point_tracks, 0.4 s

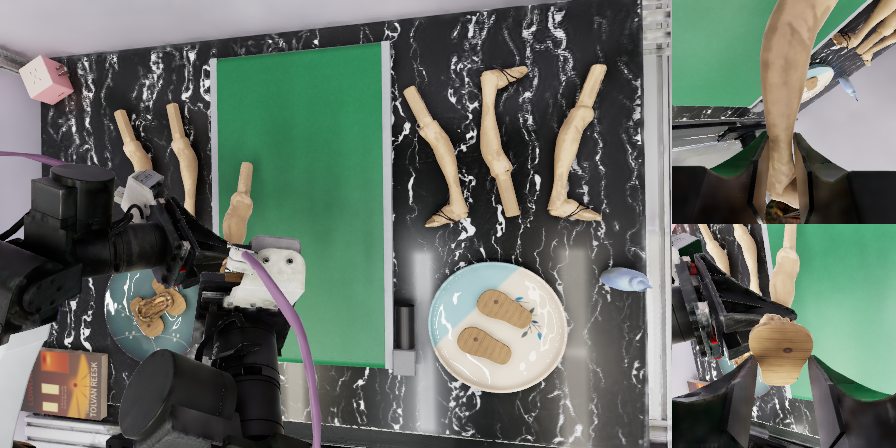R -114 75 474, -19 -65 73, 94 10 33, 42. L -141 44 552, 69 -8 72, 48 -69 -54, 20. Camera 705, -20 1 -98
0: (239.6, 385.7, 0.386)
1: (210.5, 286.8, 0.464)
2: (264.9, 289.6, 0.485)
10: (139.3, 270.7, 0.466)
11: (236.6, 246.9, 0.541)
12: (226.5, 266.1, 0.562)

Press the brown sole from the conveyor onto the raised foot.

0: (238.3, 371.9, 0.398)
1: (229.4, 278.9, 0.483)
2: (246.5, 280.0, 0.489)
10: (139.4, 270.7, 0.466)
11: (234.2, 252.5, 0.547)
12: (229.0, 262.0, 0.557)
